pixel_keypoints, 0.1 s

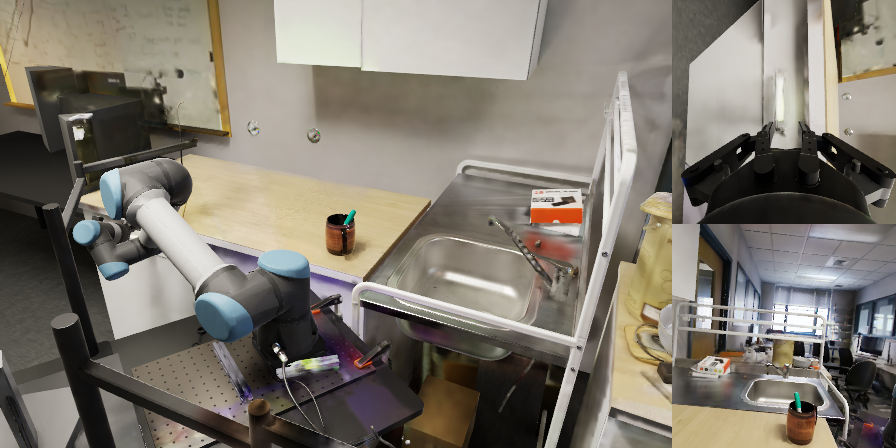R -715 42 1744, 11 6 99, 23 -97 3, 38. Camera 748, 0 -90 -44

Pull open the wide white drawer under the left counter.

R279523507296536507300509506
